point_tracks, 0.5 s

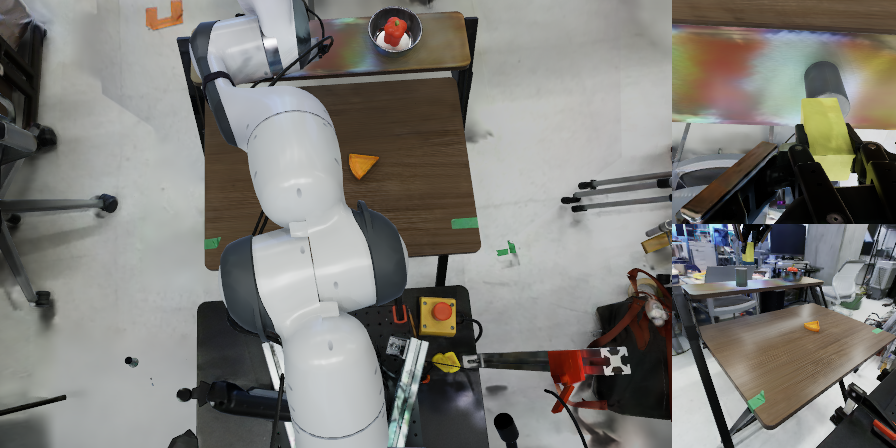R -122 -394 1070, -3 -11 99, -99 13 -2, 30. Camera 1158, 0 -28 -96
0: (270.6, 12.6, 0.951)
1: (288.3, 28.0, 1.070)
2: (263.7, 31.1, 1.069)

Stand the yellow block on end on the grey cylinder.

0: (264.3, 4.2, 0.960)
1: (273.4, 22.3, 1.079)
2: (263.6, 23.8, 1.078)
